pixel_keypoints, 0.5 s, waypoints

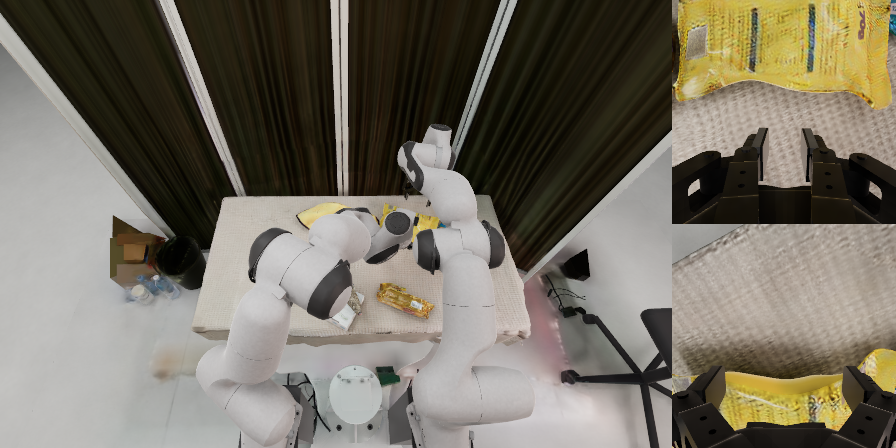R 329 -93 1370, -7 71 70, 90 35 -27, 80. L 233 75 1244, 19 24 95, 92 29 -26, 24. Camera 1169, -2 -56 -82

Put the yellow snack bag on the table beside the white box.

R588430500570461499591471501 L562518513570530512556522514
